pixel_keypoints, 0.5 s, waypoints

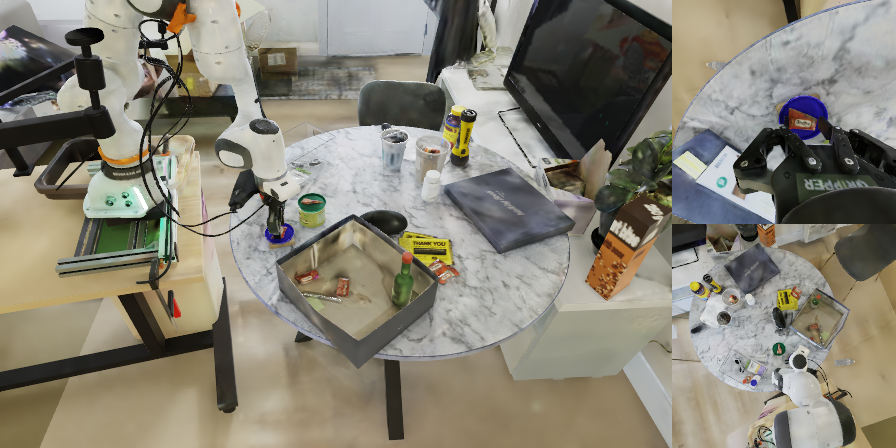R -169 15 1260, 1 73 68, 7 -68 73, 54. Camera 907, -1 -73 -68

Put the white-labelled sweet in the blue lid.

R435410433435483425442446449
